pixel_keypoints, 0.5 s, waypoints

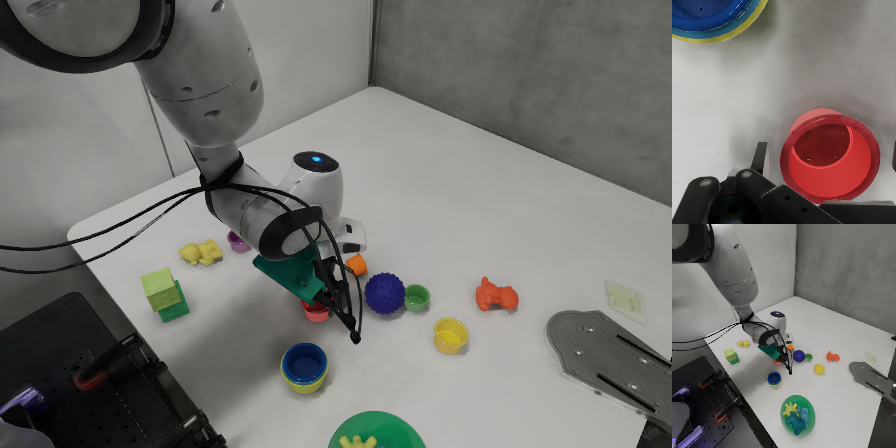R -42 160 838, -4 74 67, -77 -45 45, 88. Camera 731, 1 -73 -69

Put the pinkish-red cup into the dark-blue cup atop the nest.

R481559505501637507464598504
